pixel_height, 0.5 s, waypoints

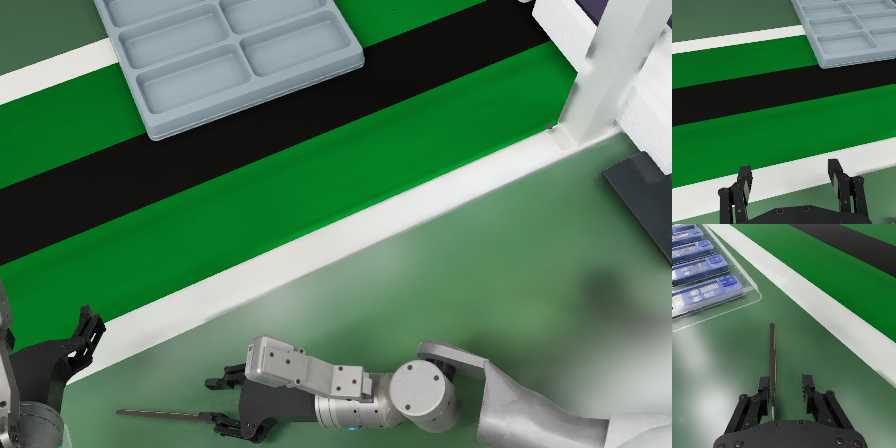R -142 836 209, -93 37 8, 9 1 100, 31. L -284 678 242, -22 55 81, 96 -4 29, 72. Camera 873, 0 88 47, 100 0 0

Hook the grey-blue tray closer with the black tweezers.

R207407032501497501499
